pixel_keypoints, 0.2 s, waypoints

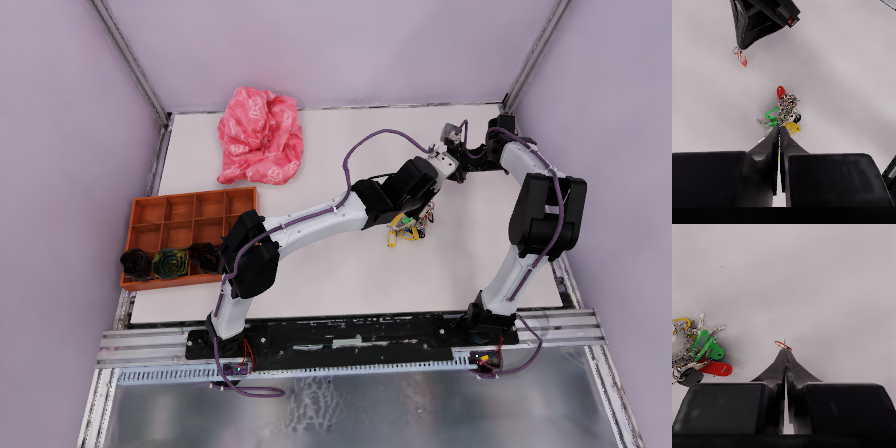R 269 -143 1020, -83 -2 56, 30 -86 41, 2. L 205 -57 895, 60 -21 77, 66 67 -33, 2. Camera 947, 0 -47 -89

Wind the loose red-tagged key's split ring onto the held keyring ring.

R642418500596425502598420498 L559482473588471471584465469
